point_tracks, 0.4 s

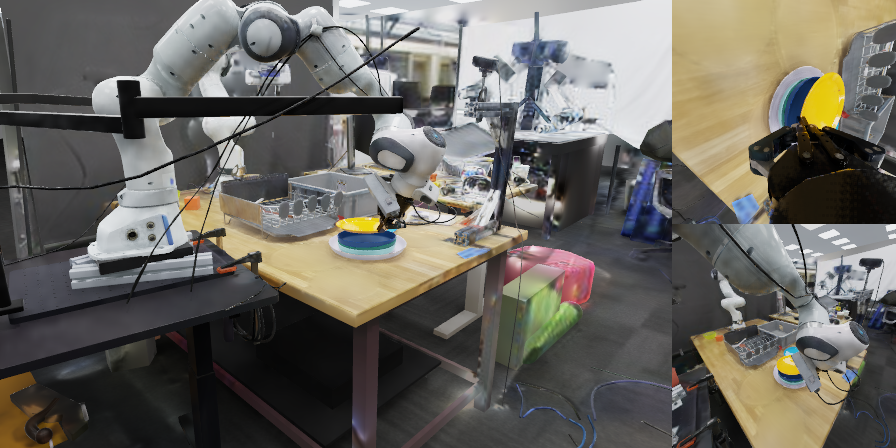R 134 12 1315, -30 65 70, -41 -75 52, 3. Camera 476, 0 -96 -28
0: (398.1, 200.0, 1.231)
1: (383.6, 231.3, 1.308)
2: (379.9, 225.3, 1.321)

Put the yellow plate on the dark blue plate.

0: (401.1, 206.8, 1.238)
1: (385.6, 236.3, 1.318)
2: (382.6, 231.0, 1.328)
